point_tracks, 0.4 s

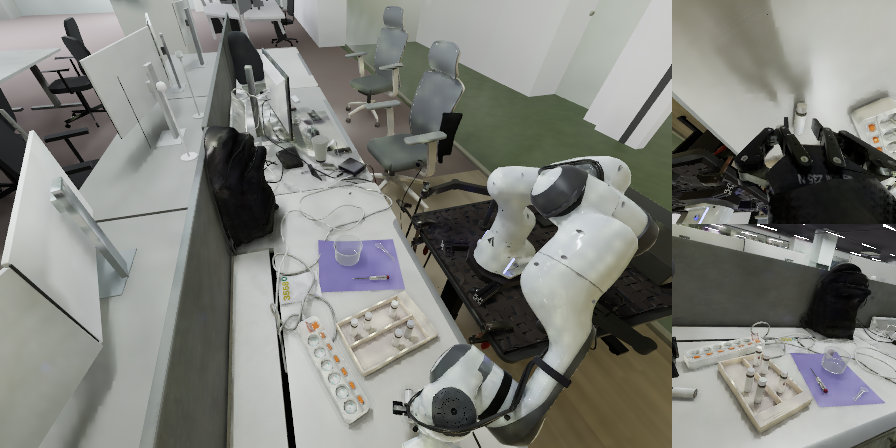R 207 486 763, 5 54 84, -99 -7 11, 47. Camera 931, -1 -73 -68
0: (425.2, 410.9, 0.663)
1: (429.1, 413.4, 0.760)
2: (402.8, 409.7, 0.767)

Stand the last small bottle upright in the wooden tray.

0: (422.4, 412.2, 0.670)
1: (425.7, 411.8, 0.771)
2: (400.0, 408.2, 0.777)
